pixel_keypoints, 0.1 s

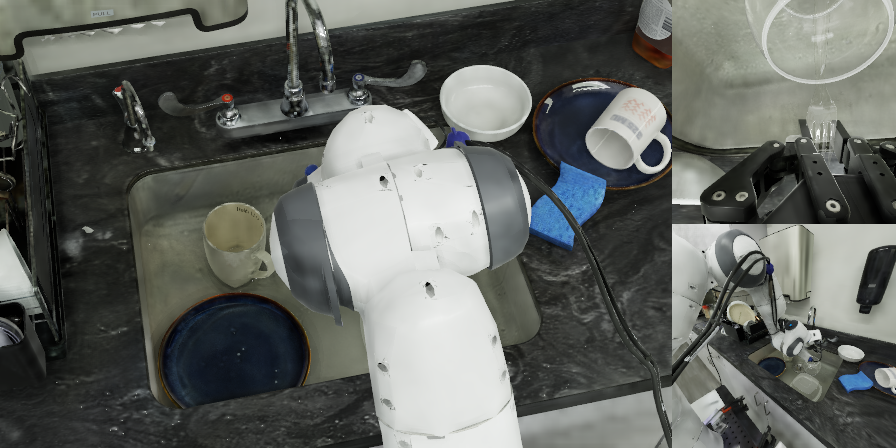R 59 -91 1488, 4 -12 99, -100 -4 3, 24. Camera 1165, 0 -58 -82

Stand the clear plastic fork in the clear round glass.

R541419506547411506533410505
